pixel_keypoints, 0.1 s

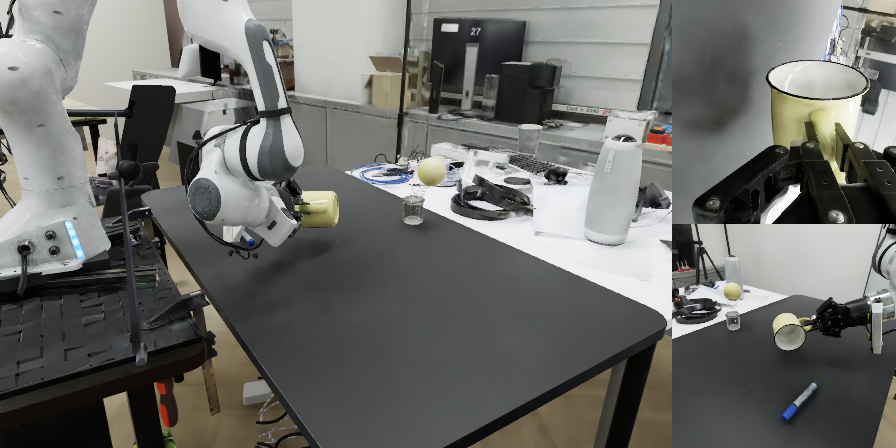R -74 -34 1115, 40 2 92, 0 -100 2, 17. Camera 492, -1 -93 -37

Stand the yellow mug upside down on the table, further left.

R440470500470478498465466501
